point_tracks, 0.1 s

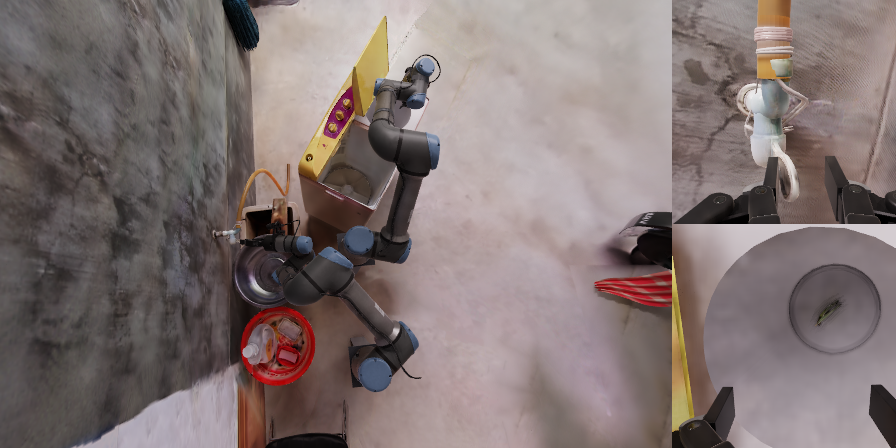R 285 -612 1612, -28 11 95, 85 50 19, 88. L -420 81 1476, -96 -4 29, 29 -3 96, 33. Camera 2259, 0 -25 -97
0: (404.2, 90.2, 1.498)
1: (384.0, 96.1, 1.602)
2: (401.4, 108.3, 1.623)
10: (268.1, 243.0, 1.441)
11: (248.0, 241.1, 1.501)
12: (241.5, 242.0, 1.451)

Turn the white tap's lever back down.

0: (404.2, 90.1, 1.498)
1: (384.0, 96.1, 1.602)
2: (401.4, 108.2, 1.623)
10: (268.9, 243.0, 1.449)
11: (248.3, 241.2, 1.506)
12: (242.2, 242.0, 1.456)
